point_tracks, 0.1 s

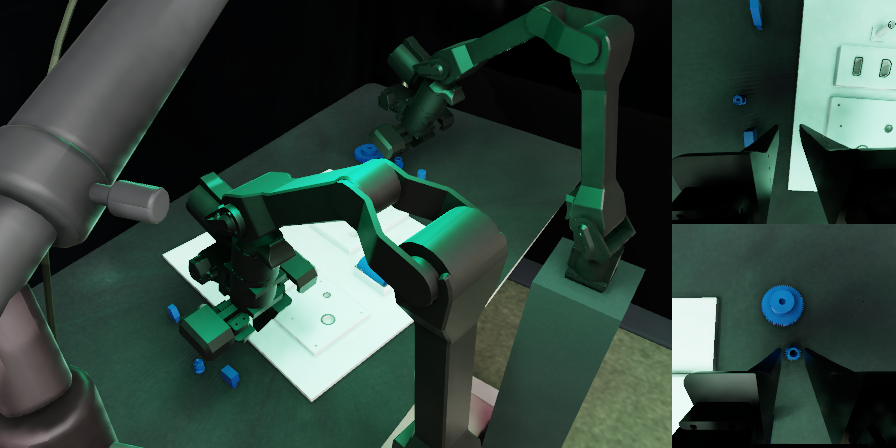R 128 -148 1148, -29 49 82, 74 -42 52, 26. L -117 146 773, -16 68 72, 67 -46 58, 23. Camera 652, 0 -78 -63
0: (423.9, 111.6, 1.050)
1: (391.4, 154.7, 1.136)
2: (406.9, 146.6, 1.160)
10: (254.9, 276.9, 0.688)
11: (261.9, 322.0, 0.786)
12: (237.6, 340.0, 0.761)

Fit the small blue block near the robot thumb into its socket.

0: (423.9, 111.6, 1.049)
1: (391.3, 154.6, 1.136)
2: (406.9, 146.5, 1.160)
10: (234.1, 303.0, 0.658)
11: (244.7, 346.4, 0.757)
12: (218.4, 366.7, 0.731)
